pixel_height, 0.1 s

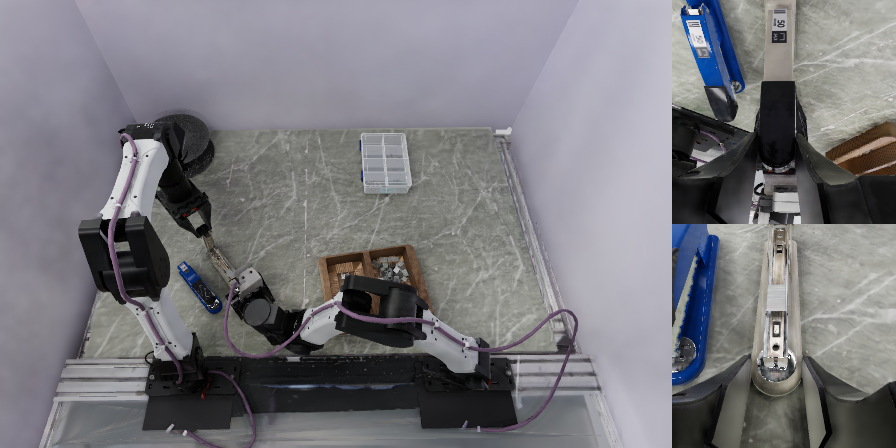R -215 944 379, -63 23 74, 76 -2 65, 38. L -294 804 471, 6 99 -8, 76 0 65, 28. Camera 962, 2 86 52, 100 -2 0

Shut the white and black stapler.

R240289019500500501462 L209239148503500504488
